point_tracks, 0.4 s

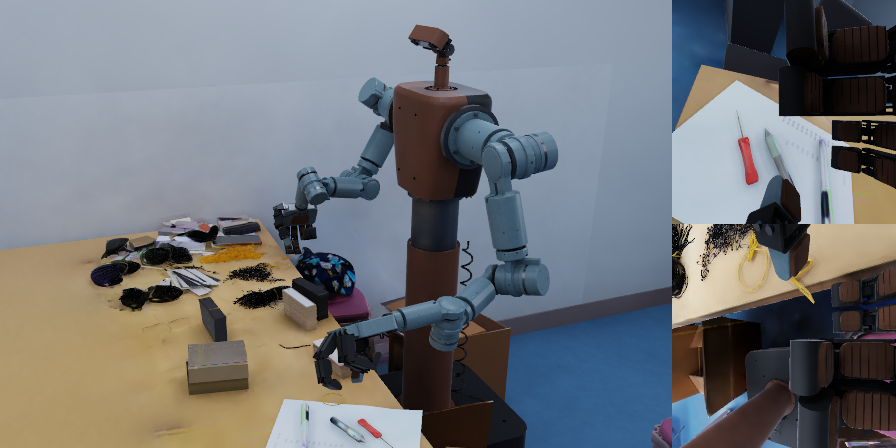R -147 78 2317, 4 87 -50, -26 -47 -84, 42, tips -72 -73 108, -80 -123 116, -58 -138 114, -14 -81 60, 5 -92 53. L 23 319 1423, 13 99 -8, -69 3 -72, 47, tips -74 75 107, -79 132 114, -56 144 113, -12 83 61, 8 91 52. Camera 893, 0 -94 -34
0: (290.7, 216.3, 2.377)
1: (294.0, 251.9, 2.343)
2: (288.1, 243.6, 2.291)
3: (-0.072, -0.073, 0.108)
4: (-0.080, -0.123, 0.116)
5: (-0.058, -0.138, 0.114)
6: (-0.014, -0.081, 0.060)
7: (0.005, -0.092, 0.053)
10: (339.4, 322.6, 1.433)
11: (335.8, 385.5, 1.398)
12: (358.5, 379.0, 1.447)
13: (-0.074, 0.075, 0.107)
14: (-0.079, 0.132, 0.114)
15: (-0.056, 0.144, 0.113)
16: (-0.012, 0.083, 0.061)
17: (0.008, 0.091, 0.052)

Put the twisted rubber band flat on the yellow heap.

0: (290.3, 219.1, 2.379)
1: (293.6, 254.7, 2.345)
2: (287.7, 246.4, 2.293)
7: (0.005, -0.092, 0.054)
10: (339.3, 322.6, 1.433)
11: (335.7, 385.4, 1.398)
12: (358.6, 378.9, 1.447)
13: (-0.073, 0.076, 0.106)
14: (-0.079, 0.131, 0.114)
16: (-0.012, 0.082, 0.061)
